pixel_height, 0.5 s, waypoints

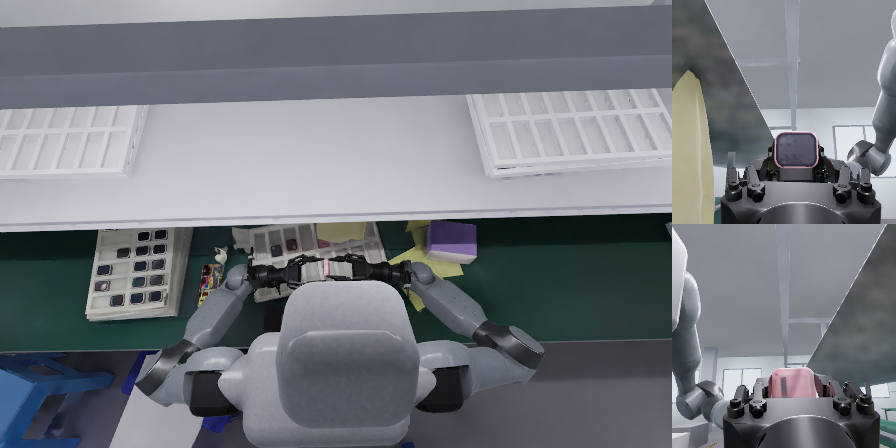R -38 1023 292, -92 -39 -3, -3 -1 100, 50. L -60 1045 292, 92 -38 2, 3 2 -100, 66. Camera 1343, -2 92 39, 100 2 0

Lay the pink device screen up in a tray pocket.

R330268320500500500488 L325269302500500499473
